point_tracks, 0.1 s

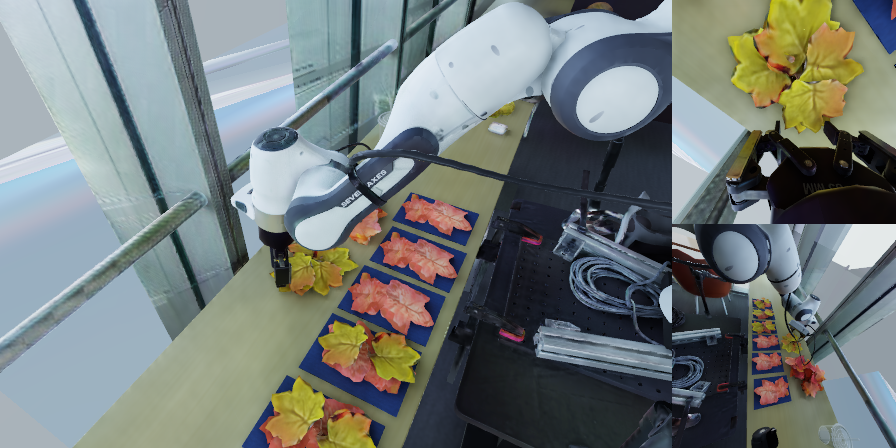R -125 102 863, -9 69 71, 22 71 -66, 77. Camera 682, 0 -73 -68
0: (277.9, 233.6, 0.778)
1: (276.0, 253.9, 0.896)
2: (281.6, 289.0, 0.831)

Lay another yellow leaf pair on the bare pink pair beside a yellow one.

0: (276.7, 235.5, 0.779)
1: (275.0, 255.6, 0.897)
2: (281.7, 290.6, 0.833)
